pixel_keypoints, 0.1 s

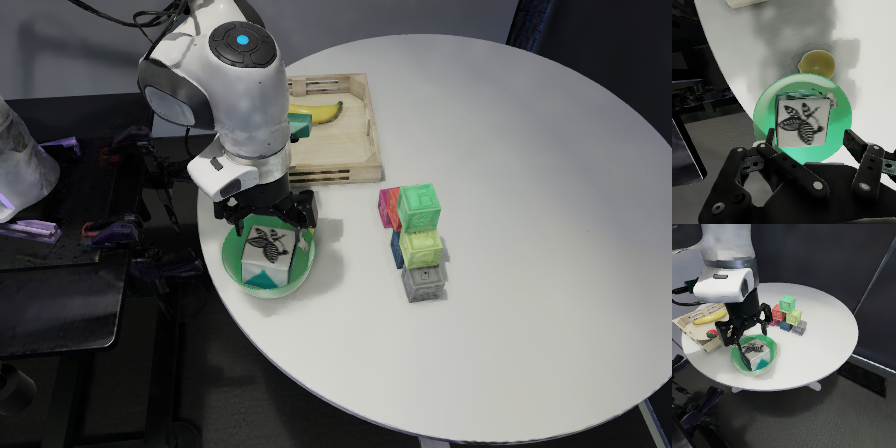R -104 17 810, -2 59 81, 99 10 -5, 88. Camera 783, 1 -59 -80

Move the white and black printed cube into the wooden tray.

R425444506399513506469523503
